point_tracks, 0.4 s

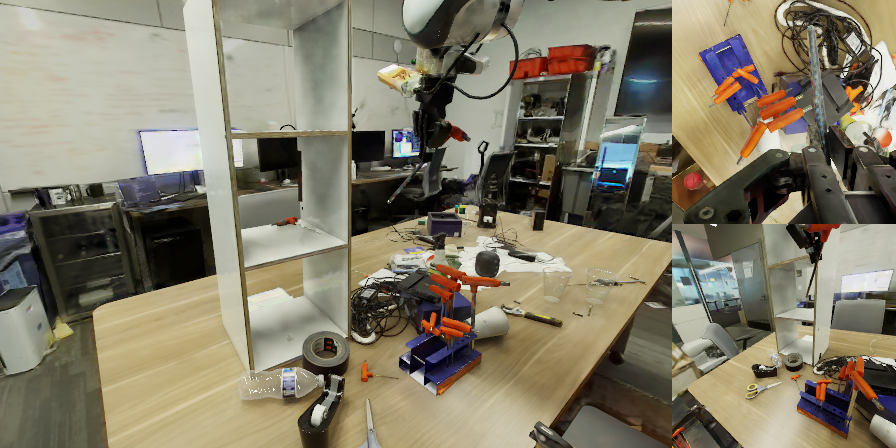R 197 -152 719, 1 84 55, -21 -53 82, 8. Camera 627, -1 -96 -29
0: (434.0, 97.7, 0.653)
1: (428.6, 157.3, 0.707)
2: (422.9, 152.6, 0.730)

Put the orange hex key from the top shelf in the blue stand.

0: (441.4, 131.4, 0.675)
1: (442.1, 183.5, 0.739)
2: (436.2, 180.0, 0.754)
